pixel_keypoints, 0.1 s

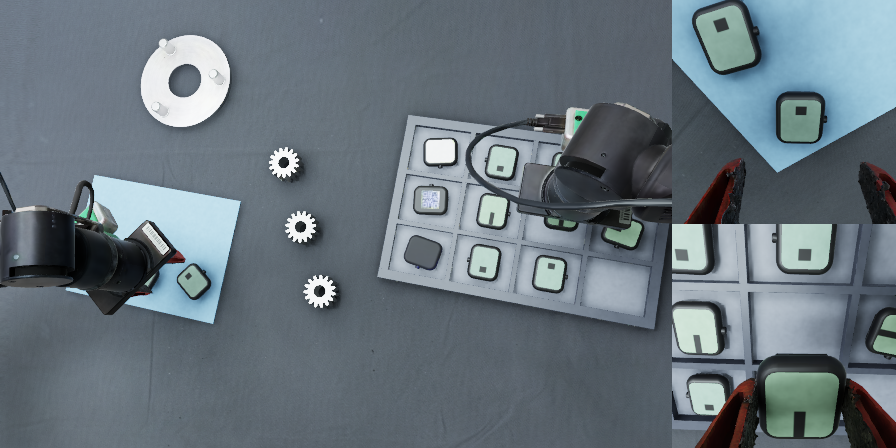R 251 -13 733, 18 15 97, 97 15 -21, 37. L -216 63 825, 23 15 96, 72 -69 -6, 55. Camera 852, -21 -15 -97

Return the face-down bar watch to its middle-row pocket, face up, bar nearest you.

R743453513707480509748489511 L285568511355551511315608510
